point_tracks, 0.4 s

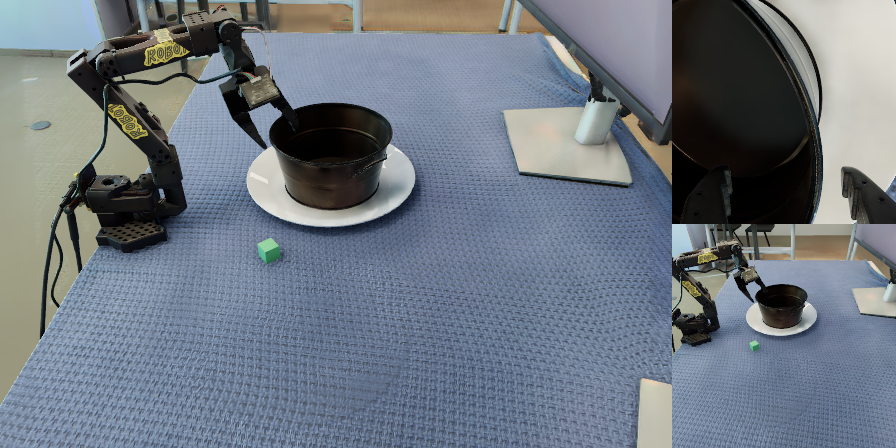R -83 -116 723, 24 72 65, -90 41 -12, 40. Camera 461, -2 -78 -63
0: (241.3, 52.5, 0.645)
1: (294.1, 127.4, 0.727)
2: (252.3, 145.3, 0.719)

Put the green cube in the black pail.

0: (217.2, 57.1, 0.613)
1: (278.0, 134.9, 0.692)
2: (233.7, 156.5, 0.681)
